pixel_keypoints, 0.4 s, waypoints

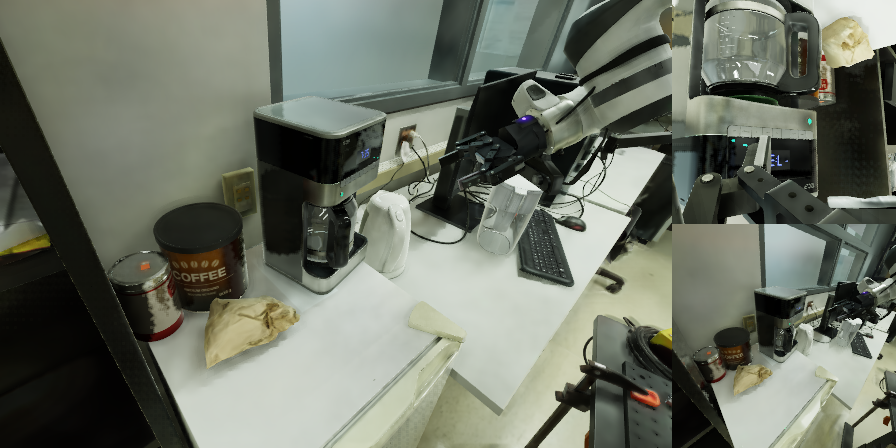R 207 -93 598, -89 41 17, 10 56 -82, 88. Camera 658, 7 -83 -55

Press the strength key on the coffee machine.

R673381505600409501620444509
